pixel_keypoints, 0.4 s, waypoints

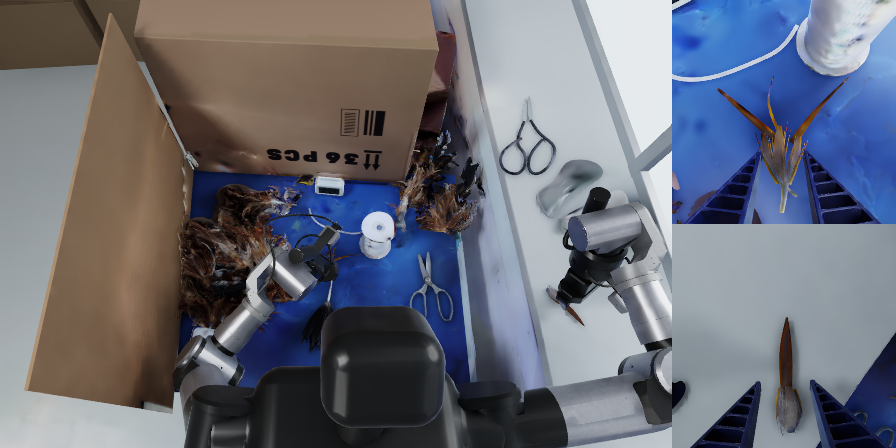R 536 177 1056, 20 64 74, -79 55 -26, 43. L -20 102 1299, 34 -6 94, 80 54 -26, 39. Camera 1275, 0 -43 -90

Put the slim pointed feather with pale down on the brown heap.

R739579521732618514726626525 L455548464471535475465532466
